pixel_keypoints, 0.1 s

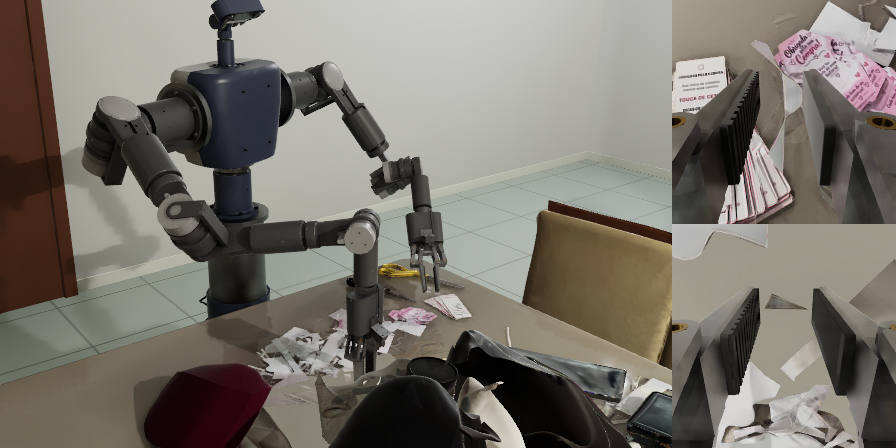R 59 313 1591, 1 94 34, -64 27 -72, 29. L 234 152 1903, 5 91 -42, -100 3 -5, 24. Camera 863, 0 -94 -34

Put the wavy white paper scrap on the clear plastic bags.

R529648500537717501520733499 L590524500588591500603590500
